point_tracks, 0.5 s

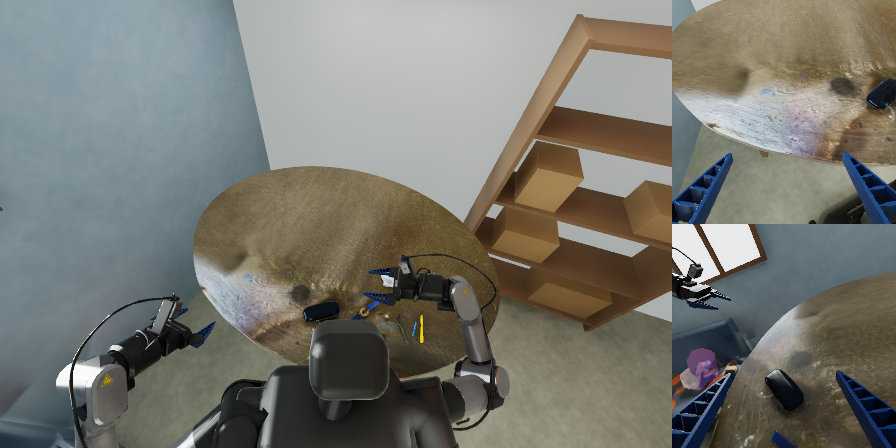R 114 197 935, -96 -3 26, 24 -50 83, 101. L -414 282 840, 32 -18 93, 92 29 -26, 101. Camera 1039, 0 -64 -77
0: (407.2, 286.3, 0.904)
1: (367.5, 296.0, 0.885)
2: (372.6, 271.4, 0.985)
10: (162.0, 340.9, 0.728)
11: (214.3, 325.7, 0.824)
12: (182.2, 310.6, 0.855)

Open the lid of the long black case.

0: (367.0, 282.7, 0.902)
1: (333.2, 308.3, 0.873)
2: (331.5, 279.3, 0.971)
